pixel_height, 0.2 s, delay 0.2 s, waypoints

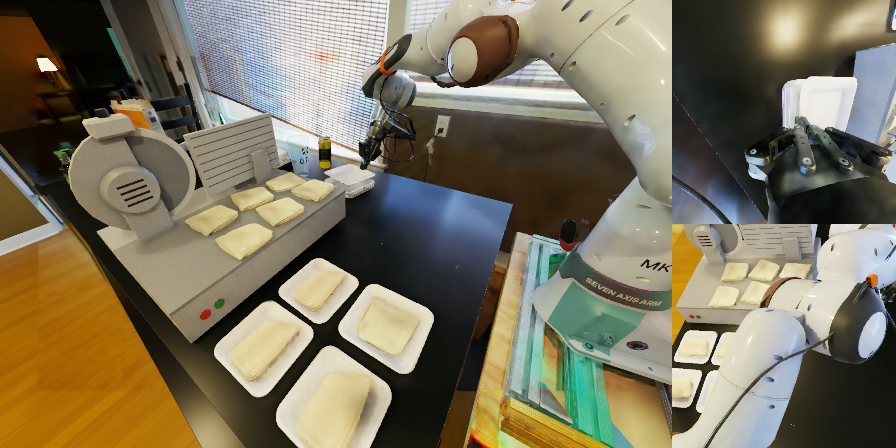R 95 396 912, -36 88 -30, -67 -47 -57, 7. Camera 473, -2 59 80, 100 4 0

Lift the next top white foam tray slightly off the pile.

R365167078500514498499
